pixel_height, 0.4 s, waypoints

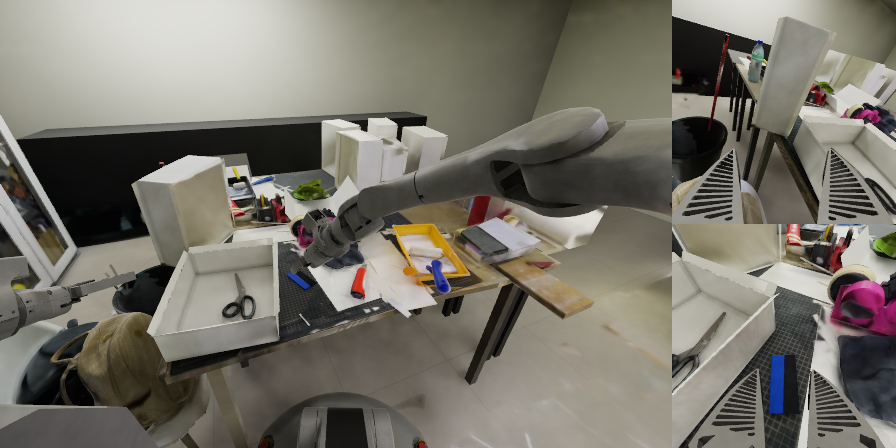R -97 524 657, -44 77 46, 73 0 69, 64. L -546 448 502, 19 40 89, 96 -28 -8, 113. Base. Camera 590, 0 50 87, 100 0 0

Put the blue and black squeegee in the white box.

R301274023501498500499 L110280142500500500501 B500500500
